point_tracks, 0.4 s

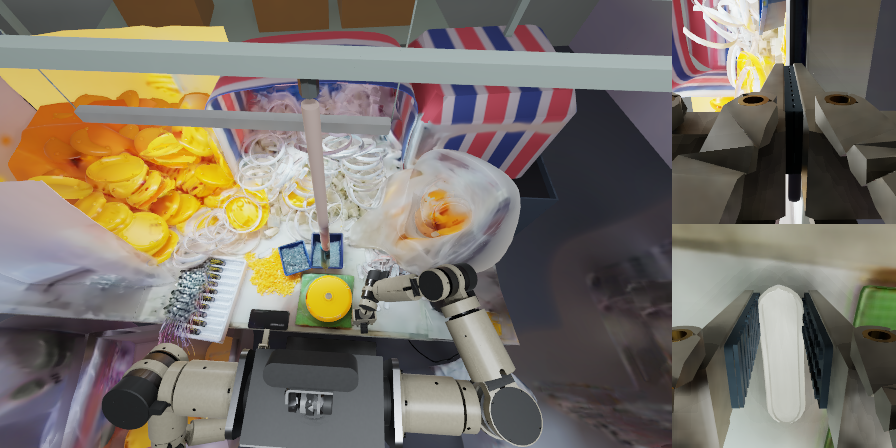R 101 403 1151, 0 49 87, -100 5 -3, 19. L -278 438 1141, 6 -87 49, 1 49 87, 0. Camera 1219, 0 -48 -88
0: (363.3, 317.5, 1.046)
1: (365.7, 323.1, 1.152)
2: (356.2, 323.7, 1.151)
10: (261.2, 366.4, 1.082)
11: (267.3, 333.5, 1.149)
12: (266.2, 332.7, 1.132)

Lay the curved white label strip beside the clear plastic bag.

0: (363.6, 317.1, 1.036)
1: (365.3, 322.8, 1.142)
2: (357.1, 323.3, 1.141)
10: (261.2, 366.3, 1.082)
11: (267.3, 333.4, 1.149)
12: (266.2, 332.6, 1.132)
